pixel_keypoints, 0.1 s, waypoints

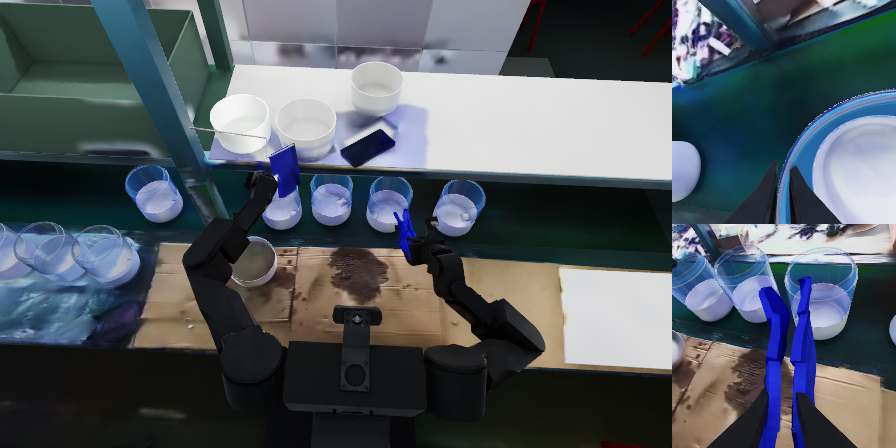R 219 48 1117, -36 -34 87, 93 -12 34, 15. L -271 -151 1351, -29 -18 94, 89 32 33, 8. Camera 1254, 2 -53 -85

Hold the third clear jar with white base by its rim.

R598550500571525502577523498 L428443505427441503422438506
